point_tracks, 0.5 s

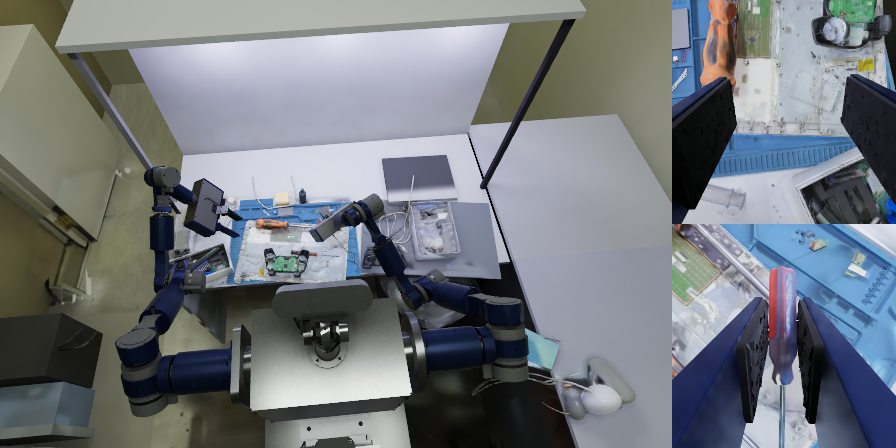R -37 2 1354, -27 6 96, 78 -57 25, 14. L -325 8 1295, 54 44 72, -3 87 -50, 54. Camera 1258, -1 -50 -86
0: (334.3, 222.2, 1.238)
1: (321.0, 227.4, 1.349)
2: (328.8, 221.7, 1.358)
10: (207.1, 209.3, 1.209)
11: (233.8, 236.5, 1.277)
12: (237.4, 216.7, 1.314)

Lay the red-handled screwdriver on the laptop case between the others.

0: (320.0, 220.0, 1.243)
1: (305.1, 228.9, 1.346)
2: (308.2, 224.3, 1.354)
